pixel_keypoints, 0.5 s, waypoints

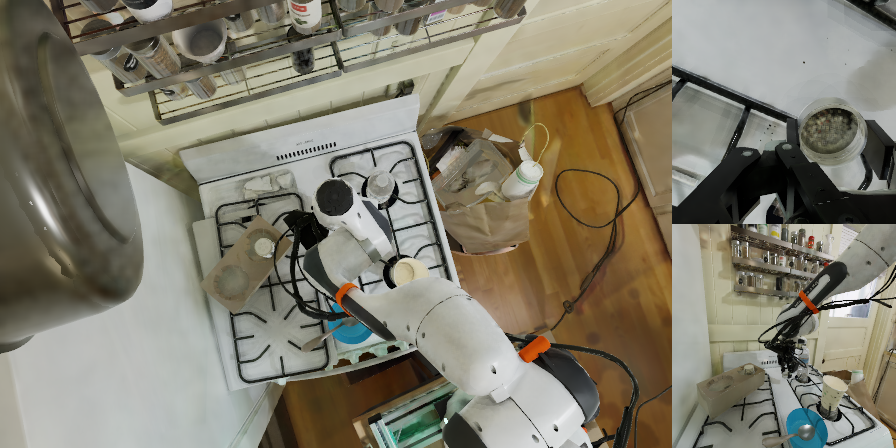R 3 -7 1151, 1 13 99, -61 -78 10, 44. Camera 1232, 0 -11 -99

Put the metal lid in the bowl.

R522630448522630455516617451
